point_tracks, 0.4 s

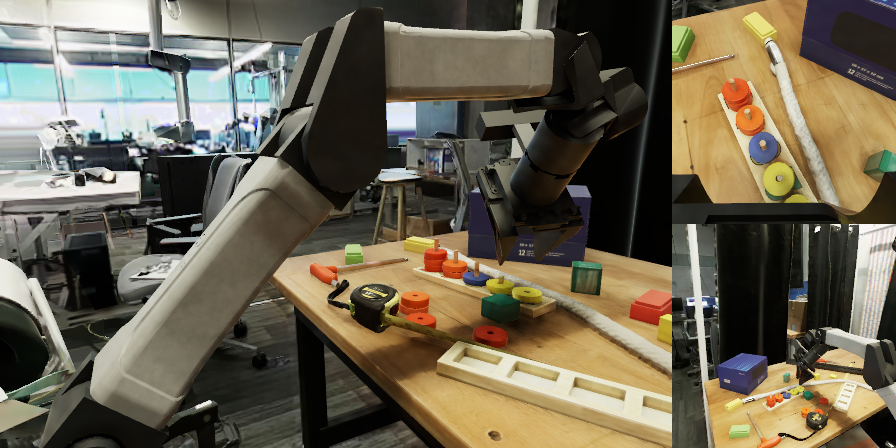R 241 41 573, 0 54 84, 99 -11 7, 48. Camera 234, -2 -98 -20
0: (560.5, 201.2, 0.472)
1: (495.6, 258.2, 0.570)
2: (545.9, 252.4, 0.575)

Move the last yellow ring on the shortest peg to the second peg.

0: (568.7, 212.3, 0.469)
1: (501.7, 269.7, 0.566)
2: (552.3, 264.4, 0.571)
